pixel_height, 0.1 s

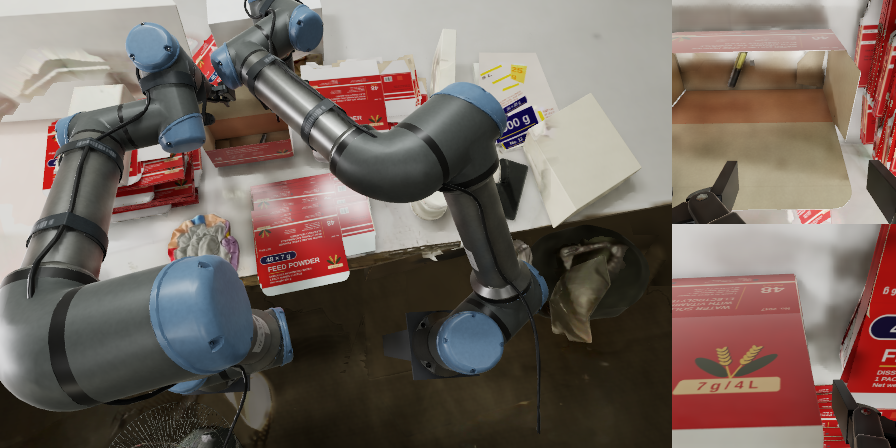R -134 848 589, 4 94 -34, 99 0 14, 42. L -308 752 553, -5 94 33, -99 0 -15, 85. Camera 979, 0 95 32, 100 0 0

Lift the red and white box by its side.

R287116130500500500460 L216113193489507496459
